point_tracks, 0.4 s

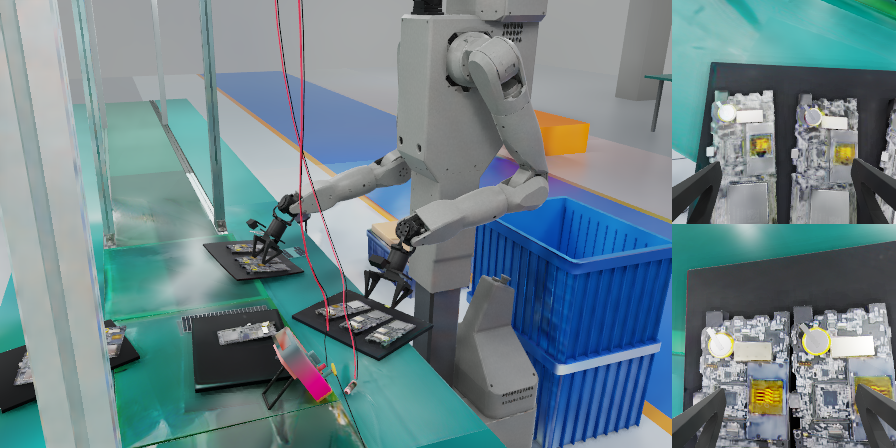R -265 117 2132, -50 86 -8, -46 -18 87, 89. L 125 214 1729, -41 90 -14, -75 -24 61, 90. Base. Camera 895, 0 -94 -34
0: (277.4, 228.0, 2.142)
1: (265.5, 261.4, 2.085)
2: (254.5, 254.1, 2.180)
10: (397.0, 261.0, 1.746)
11: (365.2, 293.7, 1.763)
12: (396.1, 306.0, 1.695)
base: (0.000, 0.000, 0.000)

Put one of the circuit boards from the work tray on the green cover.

0: (277.2, 229.1, 2.144)
1: (265.1, 262.4, 2.087)
2: (254.1, 255.1, 2.181)
10: (406.1, 271.1, 1.713)
11: (374.6, 305.6, 1.724)
12: (407.7, 317.0, 1.659)
